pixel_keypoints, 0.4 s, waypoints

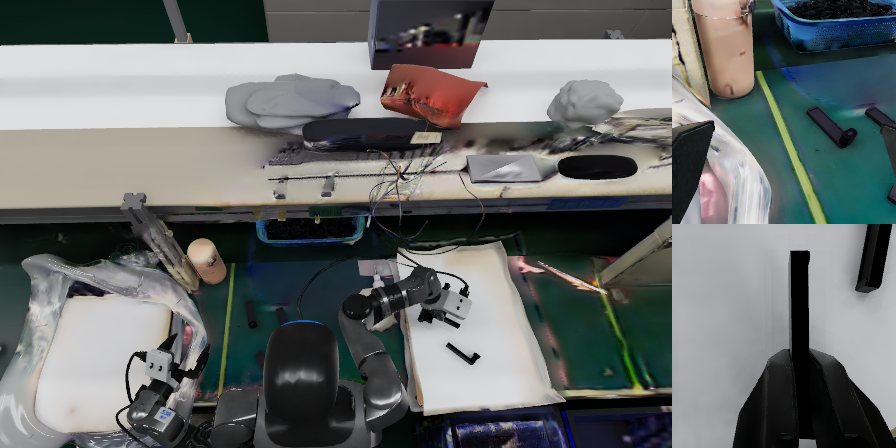R 271 238 1056, 43 64 64, -48 76 -44, 7. L -331 272 941, 31 -65 70, 95 23 -21, 82. Camera 1101, 1 -51 -86

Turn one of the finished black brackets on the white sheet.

R590600501605634498602643501 L324750500
